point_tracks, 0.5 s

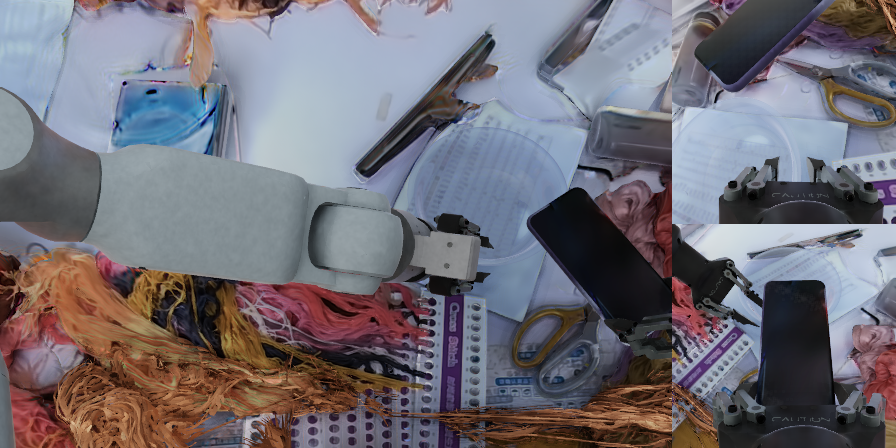R 321 84 820, -28 -3 96, 83 -50 23, 82. L 186 45 954, 59 10 80, -13 99 -3, 31. Camera 942, 0 -40 -91
0: (723.4, 318.6, 0.705)
1: (601.1, 328.1, 0.808)
2: (672.4, 277.5, 0.832)
10: (439.9, 253.7, 0.858)
11: (483.5, 280.7, 0.954)
12: (488.7, 239.7, 0.955)

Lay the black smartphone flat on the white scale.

0: (704.6, 309.3, 0.709)
1: (599.1, 311.9, 0.816)
2: (639.9, 280.0, 0.831)
10: (429.6, 251.3, 0.840)
11: (474.7, 282.7, 0.936)
12: (480.9, 234.1, 0.938)
